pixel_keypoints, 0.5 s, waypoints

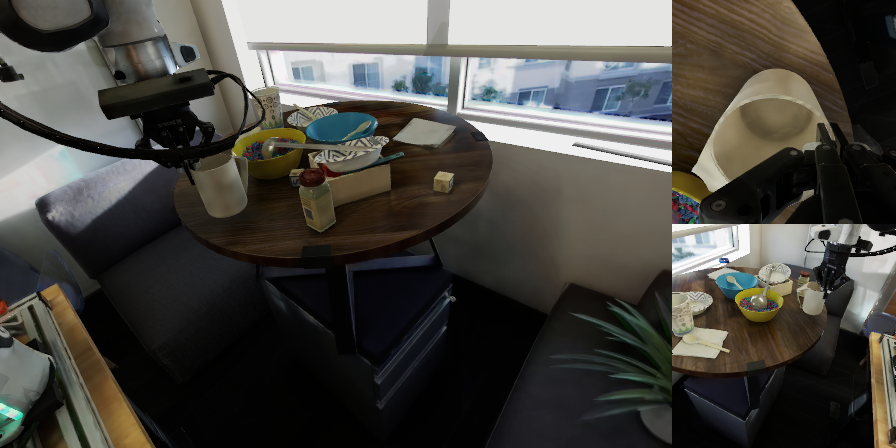R -254 -85 598, 12 79 60, -90 34 -27, 4. Camera 378, -13 -78 -61

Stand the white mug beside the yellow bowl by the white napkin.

R309299682341385660332388664
